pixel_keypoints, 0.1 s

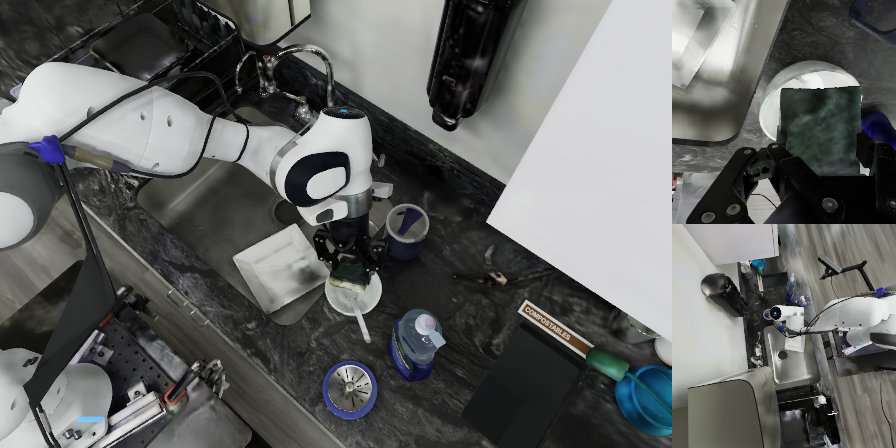R 31 104 921, 6 81 59, 94 15 -31, 64. Camera 955, -2 -47 -88

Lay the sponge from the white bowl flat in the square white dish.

R509503499502571495522578508
